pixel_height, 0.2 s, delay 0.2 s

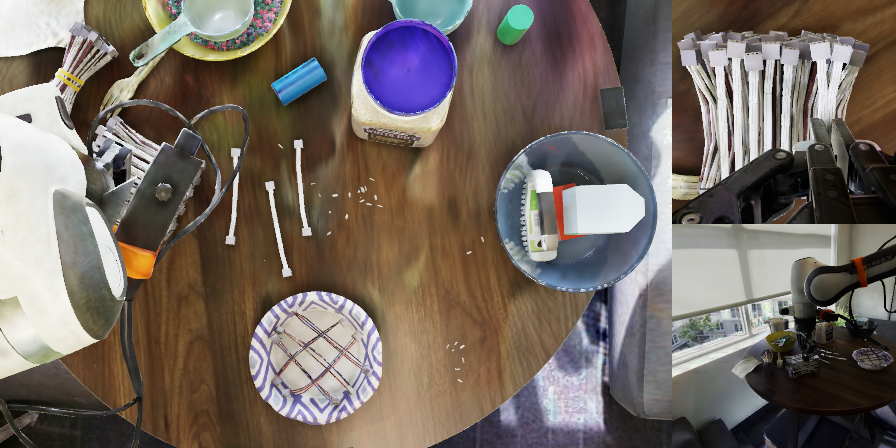R -265 778 58, -3 100 0, -44 -2 -90, 8. Camera 852, -3 100 5, 100 3 0

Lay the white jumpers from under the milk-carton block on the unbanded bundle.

R114199069500504497492
